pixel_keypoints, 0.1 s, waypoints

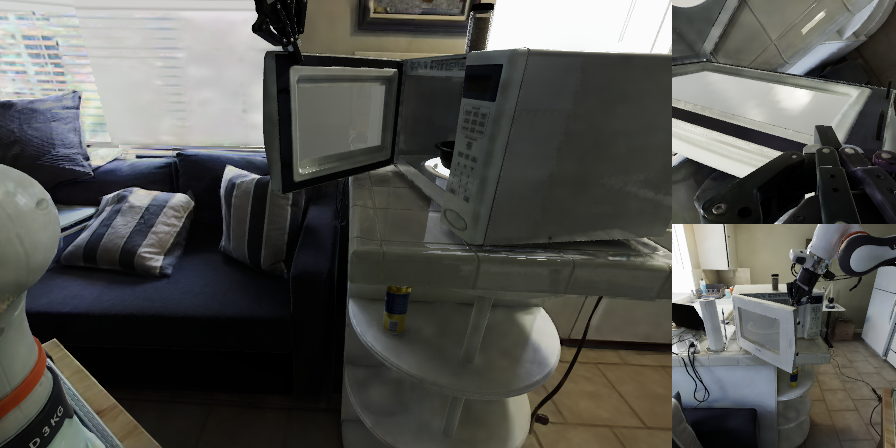R -78 -324 638, 28 67 69, -59 69 -42, 0. Camera 863, 3 -90 -43

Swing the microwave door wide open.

R400165602436251591430259596
